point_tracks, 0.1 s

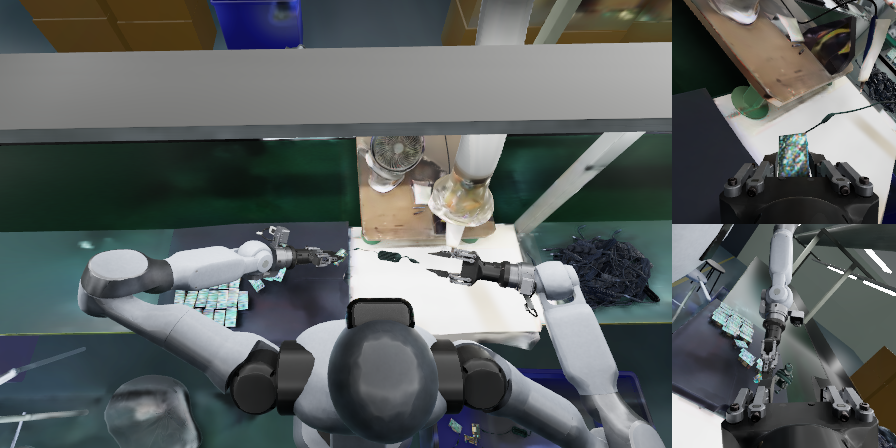R 259 103 920, -94 -14 30, 7 -97 -22, 44. L 8 105 1122, 81 4 58, 55 28 -79, 34. Camera 1927, -1 -45 -89
0: (478.5, 269.9, 0.883)
1: (429.6, 273.0, 0.927)
2: (432.8, 250.7, 0.913)
10: (307.2, 256.5, 1.052)
11: (343.0, 258.7, 1.101)
12: (333.9, 253.0, 1.143)

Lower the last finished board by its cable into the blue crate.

0: (467.4, 269.5, 0.890)
1: (419.4, 272.9, 0.933)
2: (422.2, 250.8, 0.919)
10: (307.1, 256.5, 1.052)
11: (340.0, 256.9, 1.114)
12: (336.7, 254.8, 1.130)
